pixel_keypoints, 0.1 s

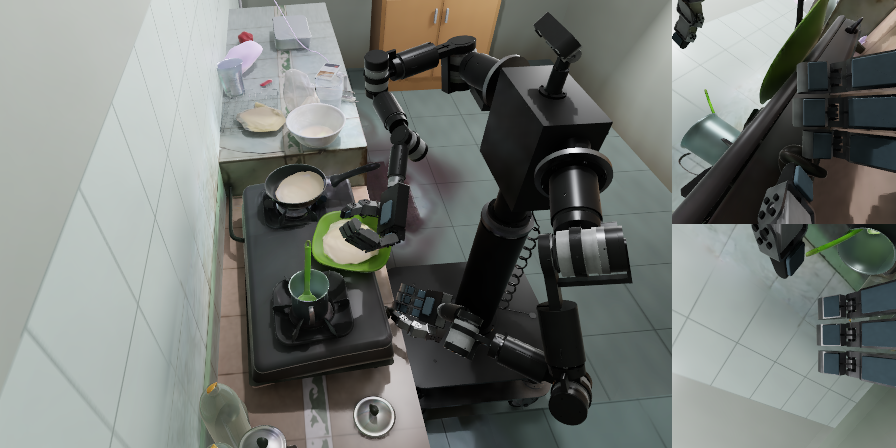R 23 -10 1255, -96 -19 -22, -8 -57 82, 46, tips -112 -63 132, -112 -116 135, -87 -133 132, -63 -152 127. L 171 265 1459, -96 -21 -15, -1 -55 84, 5, tips -109 72 126, -90 89 119, -60 97 113, -39 117 107. Camera 1310, 0 -71 -71

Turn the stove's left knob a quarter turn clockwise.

R551507500510504503507485497t499500500m499499500r500500500 L591639500555626498556630503t499502498i502498499m500501500r500500500
